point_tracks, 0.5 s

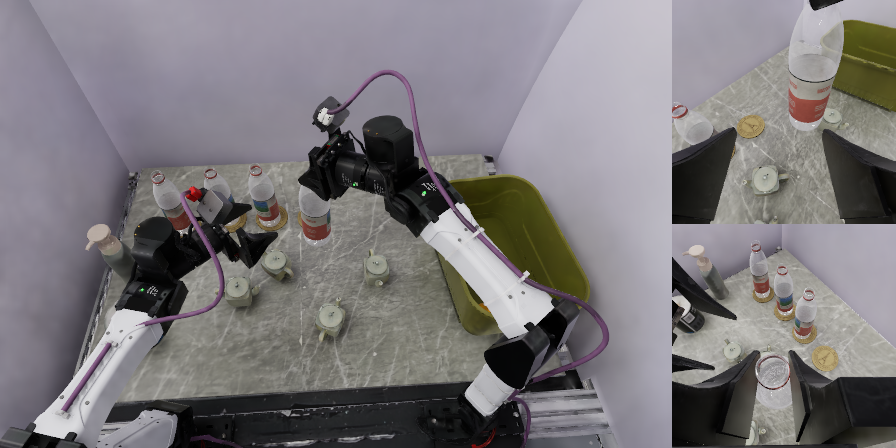R -51 -93 732, -82 -27 51, 54 -68 49, 28. L -152 -6 773, 73 -54 41, 68 61 -40, 84. Camera 955, 0 -57 -82
0: (364.1, 188.1, 0.671)
1: (300.7, 181.4, 0.720)
2: (315.7, 165.1, 0.744)
10: (204.0, 256.8, 0.724)
11: (274.3, 237.9, 0.752)
12: (242.0, 205.2, 0.794)

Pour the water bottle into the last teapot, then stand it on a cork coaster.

0: (353.7, 186.4, 0.666)
1: (289.1, 180.9, 0.709)
2: (301.7, 165.0, 0.731)
10: (209.0, 258.6, 0.718)
11: (281.1, 244.8, 0.742)
12: (251.5, 209.2, 0.789)
